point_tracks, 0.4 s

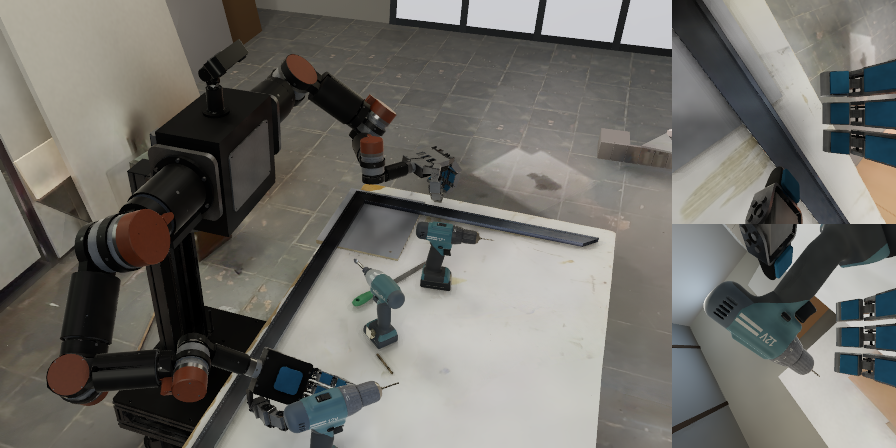R -51 402 1466, 44 12 -89, -89 20 -41, 72, tips -101 -54 143, -120 -142 145, -93 -159 142, -65 -173 139. L 341 -97 2287, 3 81 59, 41 -54 73, 41, tips -101 63 137, -101 119 137, -74 133 135, -43 141 126. Camera 1294, 0 -83 -56
0: (289.8, 396.6, 1.573)
1: (331.3, 409.5, 1.485)
2: (291.7, 423.1, 1.447)
3: (-0.101, -0.054, 0.143)
4: (-0.120, -0.142, 0.145)
5: (-0.093, -0.159, 0.142)
6: (-0.065, -0.173, 0.139)
10: (442.6, 162.7, 2.217)
11: (443.3, 189.6, 2.309)
12: (437.6, 199.2, 2.265)
13: (-0.101, 0.063, 0.137)
14: (-0.101, 0.119, 0.137)
15: (-0.074, 0.133, 0.135)
16: (-0.043, 0.141, 0.126)

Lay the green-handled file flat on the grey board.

0: (287.5, 391.4, 1.579)
1: (329.8, 403.4, 1.492)
2: (288.0, 417.7, 1.452)
4: (-0.121, -0.143, 0.145)
5: (-0.094, -0.161, 0.142)
6: (-0.066, -0.175, 0.139)
10: (442.5, 162.7, 2.217)
11: (443.4, 189.5, 2.310)
12: (437.5, 199.4, 2.264)
13: (-0.101, 0.064, 0.137)
14: (-0.101, 0.118, 0.137)
15: (-0.074, 0.133, 0.134)
16: (-0.043, 0.140, 0.126)
